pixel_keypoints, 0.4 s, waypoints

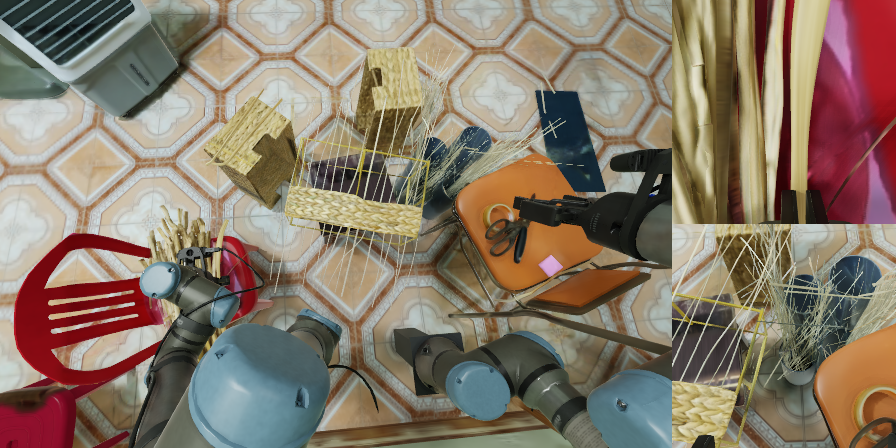R 362 -41 471, -8 -28 96, 100 -4 7, 88. L -377 190 841, -4 23 97, 99 -14 8, 8. Camera 1223, 4 -22 -97

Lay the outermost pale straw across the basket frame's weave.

L339587303367588332360589333
